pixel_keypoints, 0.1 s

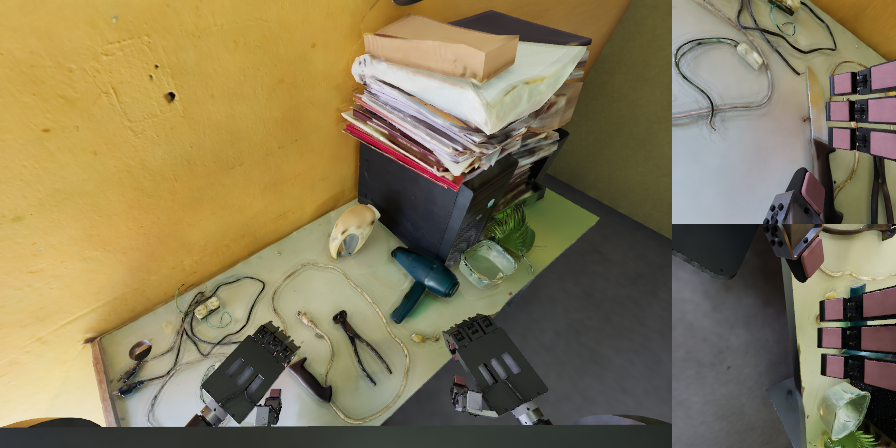R 291 337 758, -78 15 61, 43 -57 70, 48, tips -26 91 161, -30 138 166, -36 162 144, -32 181 117. L -144 373 774, 83 37 42, 13 61 -78, 59, tips -24 -98 158, -22 -157 170, -28 -179 146, -27 -199 119. Base. Camera 901, 0 -67 -75

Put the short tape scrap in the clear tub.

R662703549606706551612676542t499500500i500501500m500500500r500501500 L393717500441753504441708496t500500500i500500500m500500500r501499500 B500500500
